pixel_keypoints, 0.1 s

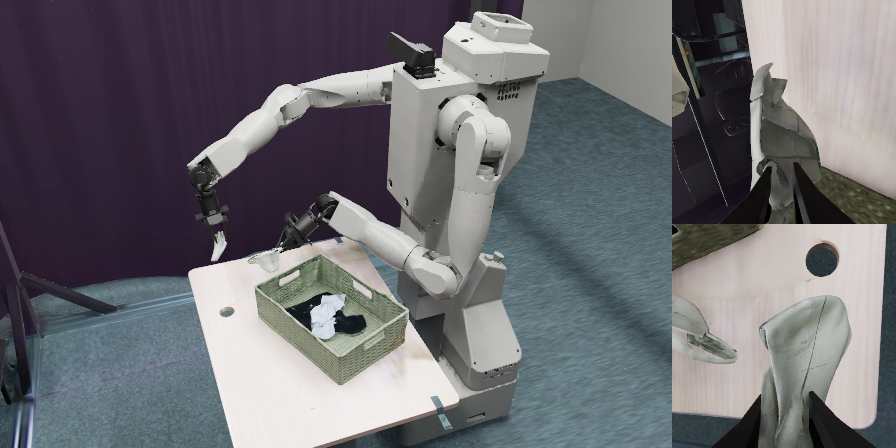R -359 46 1925, 25 92 30, -93 32 -20, 26. L -181 81 1974, -75 66 2, 56 61 57, 13. Camera 1302, 0 -83 -56

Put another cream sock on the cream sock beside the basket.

R374469500389521499383524501 L473510510448550509444545513
